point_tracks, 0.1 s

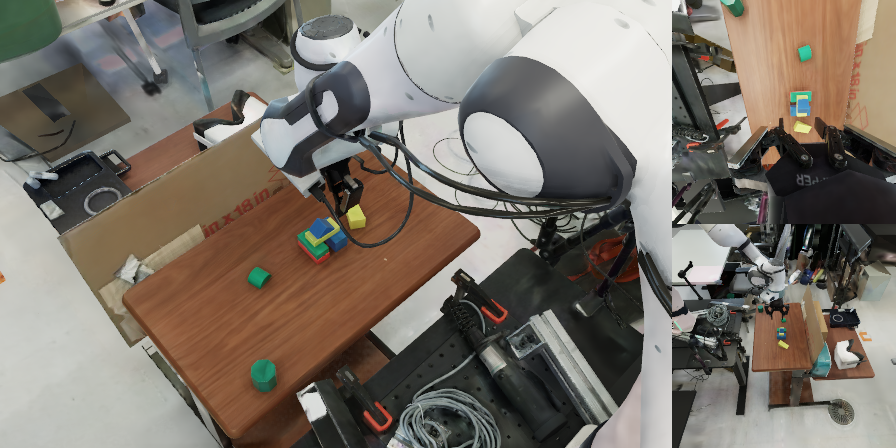R -10 -40 1058, 0 61 79, -61 -63 48, 58. Camera 972, 0 -61 -79
0: (329.6, 150.2, 0.962)
1: (344.6, 214.5, 1.039)
2: (316.6, 186.4, 1.076)

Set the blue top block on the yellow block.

0: (329.8, 149.6, 0.962)
1: (344.8, 214.1, 1.038)
2: (316.5, 185.8, 1.076)
